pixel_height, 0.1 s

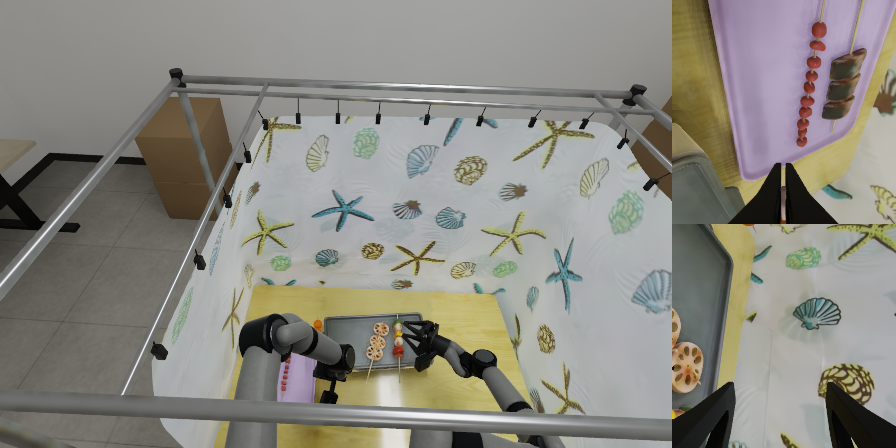R 244 1003 500, -82 20 54, -3 -95 31, 50. L -34 1076 405, -50 83 24, -85 -52 0, 2. Camera 1212, 1 72 69, 100 -2 0

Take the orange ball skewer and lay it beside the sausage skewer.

R407329212500500499499 L308379085500496505498
